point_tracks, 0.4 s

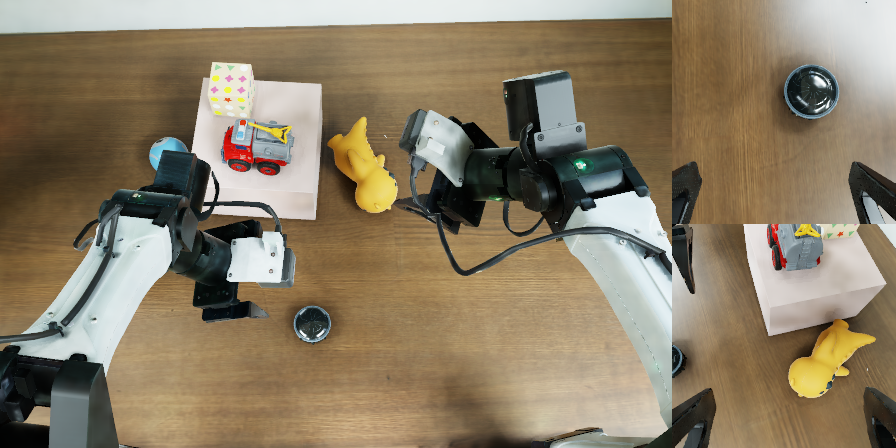R 96 -58 744, -68 -4 74, 34 -90 26, 76. L -99 80 820, 53 35 78, -3 92 -39, 82. Camera 895, 1 -37 -93
0: (501.0, 174.6, 0.656)
1: (402.5, 211.9, 0.732)
2: (426.4, 142.4, 0.757)
10: (199.3, 256.5, 0.727)
11: (258.8, 321.3, 0.801)
12: (265.0, 248.5, 0.840)

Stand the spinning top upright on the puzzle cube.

0: (520.7, 187.7, 0.656)
1: (420.4, 225.0, 0.731)
2: (443.9, 154.8, 0.758)
10: (215.2, 276.7, 0.740)
11: (269.7, 343.4, 0.809)
12: (282.7, 270.8, 0.849)
